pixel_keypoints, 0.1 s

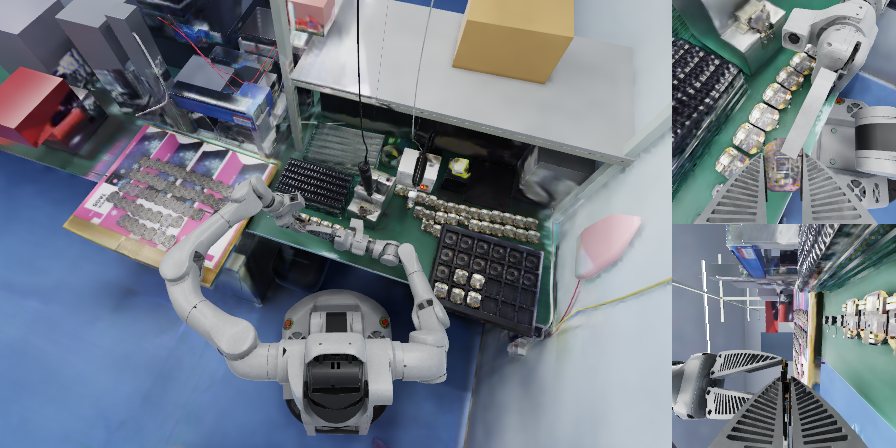R -106 21 1444, -95 -27 15, 1 46 89, 6. L -132 7 1433, 41 36 84, 18 87 -46, 41. Camera 1406, -1 -46 -89

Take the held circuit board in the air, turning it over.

R502519499473506503474508496 L451486500468511502466495498
